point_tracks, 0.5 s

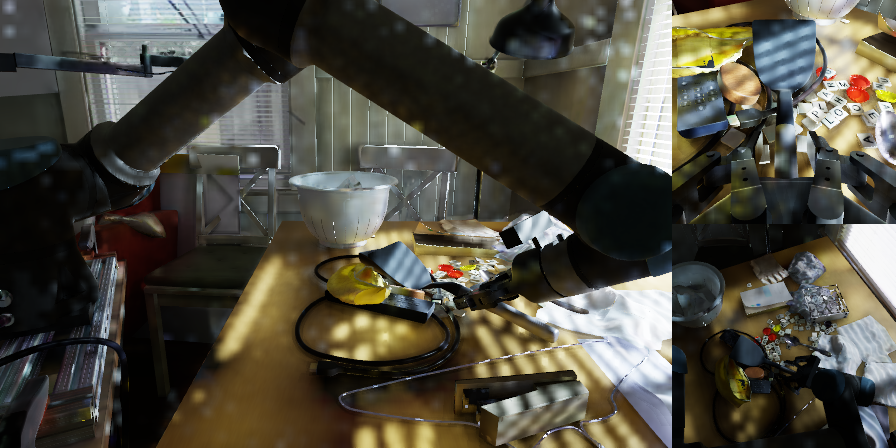R 224 117 681, -49 36 79, 76 -27 59, 41. Camera 322, 0 -96 -27
0: (536.0, 276.1, 0.586)
1: (461.6, 302.5, 0.663)
2: (482.6, 288.8, 0.699)

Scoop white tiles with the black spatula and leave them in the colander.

0: (535.9, 275.2, 0.585)
1: (469.0, 296.9, 0.675)
2: (476.0, 292.4, 0.686)
